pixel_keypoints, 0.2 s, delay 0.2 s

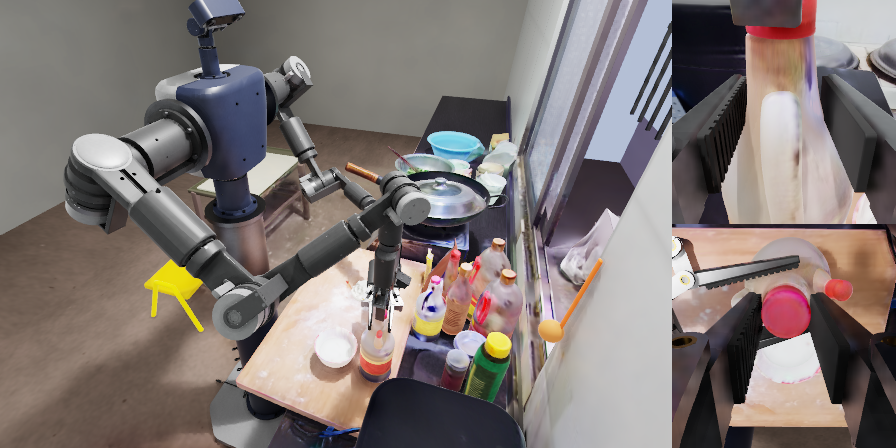R 110 205 873, 0 82 57, -37 53 -77, 26. L 108 249 904, -16 69 -70, -99 -9 14, 40. Camera 920, 0 -83 -56

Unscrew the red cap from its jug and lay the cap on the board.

R551567493547620482545629504 L547592500535649498552652501
